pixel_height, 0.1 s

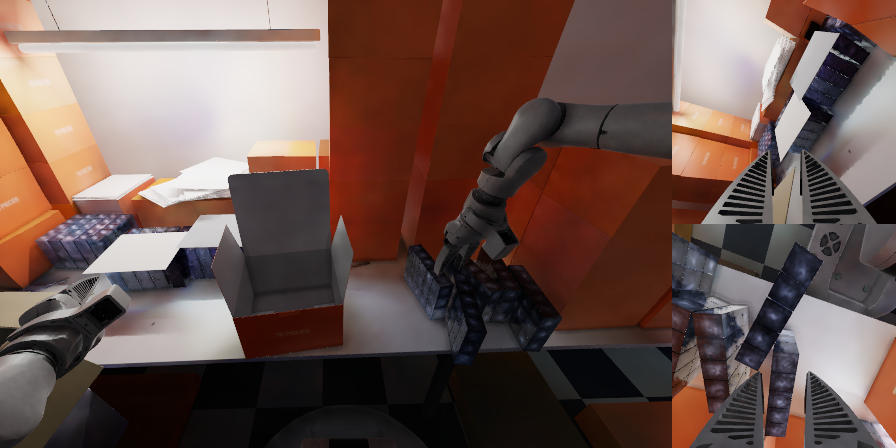R 300 500 547, -8 98 20, -94 0 -35, 56. L -479 411 387, -41 34 85, 44 88 -14, 36. Base. Head 0 33. Camera 694, 0 55 84, 100 1 0

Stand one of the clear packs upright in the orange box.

R448267195500500500499 L102290283500500500501 B507506494
